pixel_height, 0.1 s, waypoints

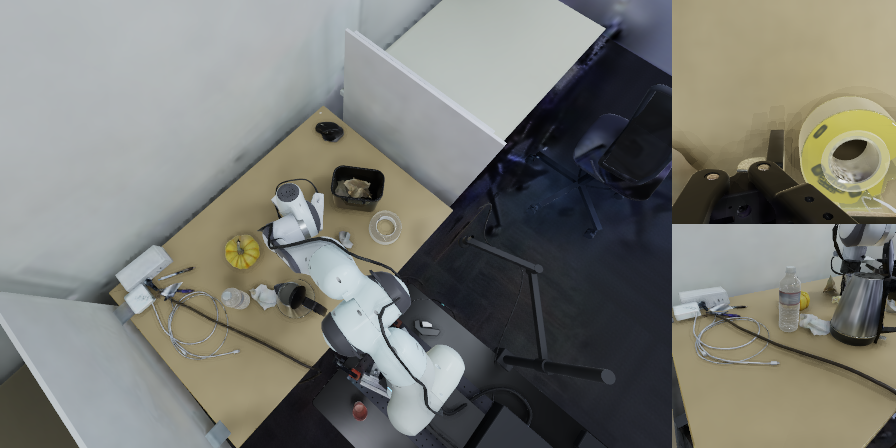R -153 1284 395, 0 100 -2, -2 -2 -100, 74. Camera 1300, -1 95 30, 100 1 0

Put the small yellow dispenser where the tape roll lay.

R299227015503500502501
